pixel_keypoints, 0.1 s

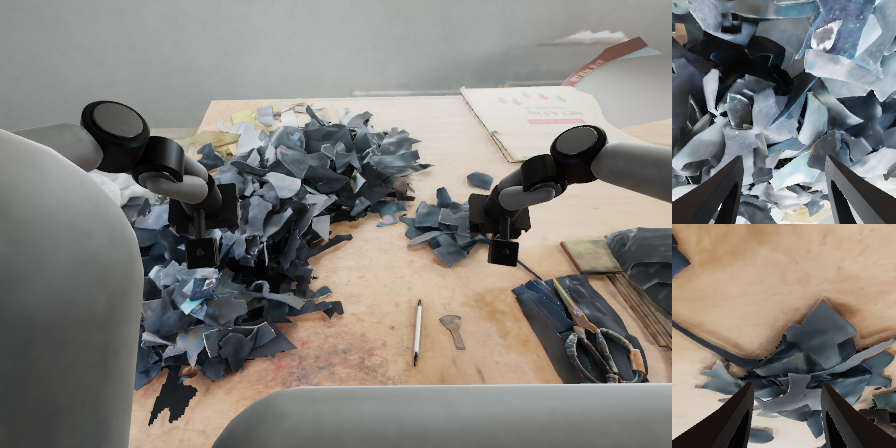R 301 23 678, 4 53 85, -98 -14 13, 40. L -214 10 598, -7 48 87, -98 11 -15, 52. Base. Camera 628, 0 -70 -72

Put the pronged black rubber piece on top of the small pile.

R673467478666523481632516482 L363452500359512500403505501
